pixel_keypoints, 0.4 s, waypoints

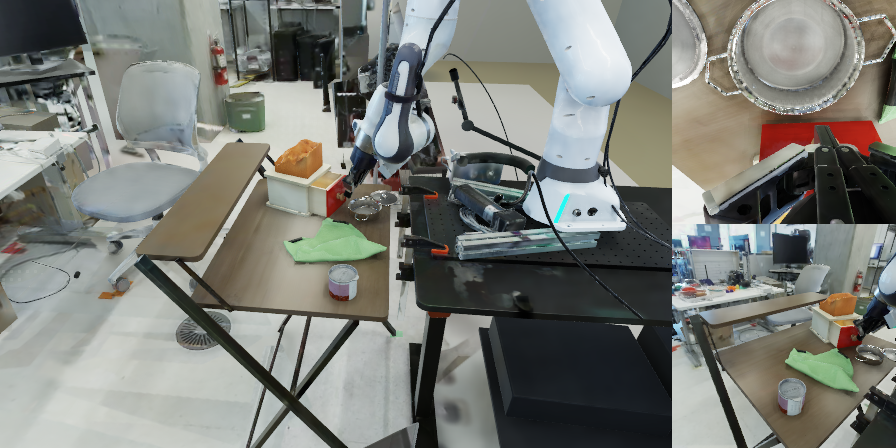R 37 -88 1285, -31 71 64, -48 46 -74, 0. Camera 675, 0 -85 -53

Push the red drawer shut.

R501401526491447524487451524
